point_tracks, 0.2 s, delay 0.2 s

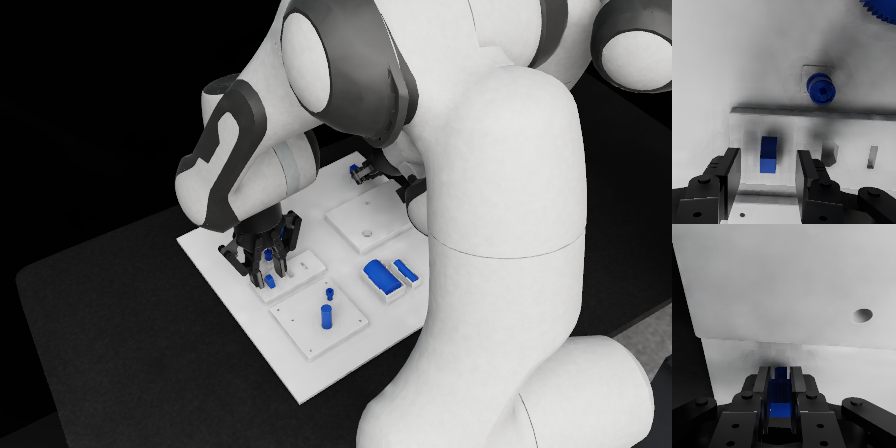R 52 -90 1253, -38 22 90, -76 48 -44, 11. L -105 74 1089, 9 77 64, 81 -43 40, 31. Camera 884, -2 -69 -73
0: (395.1, 152.7, 1.145)
1: (371.1, 169.9, 1.260)
2: (358.3, 177.8, 1.246)
10: (256.0, 211.6, 1.012)
11: (282.2, 264.1, 1.099)
12: (254.2, 279.1, 1.078)

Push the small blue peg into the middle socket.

0: (390.1, 132.0, 1.097)
1: (361.6, 159.1, 1.205)
2: (354.3, 165.4, 1.195)
10: (247.8, 186.5, 0.980)
11: (277.9, 238.9, 1.070)
12: (250.9, 258.0, 1.046)
